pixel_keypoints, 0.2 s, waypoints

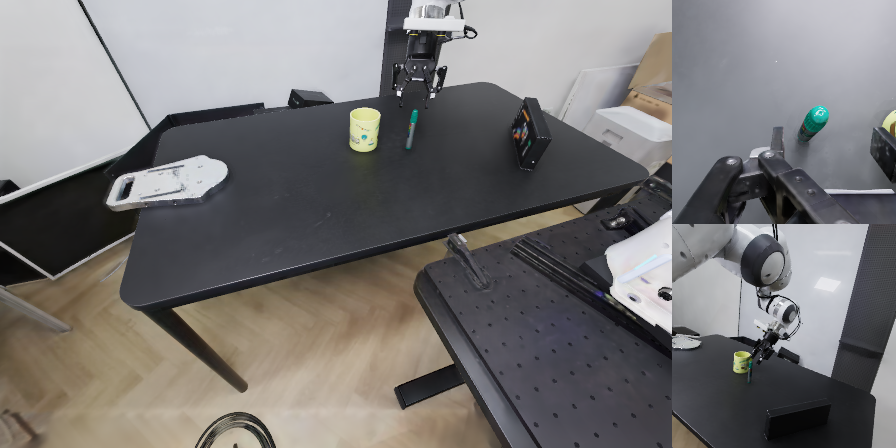R 214 -325 753, -8 97 24, -99 -11 11, 66. Camera 457, -2 -68 -73

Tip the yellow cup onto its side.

R575214454584293476556292466
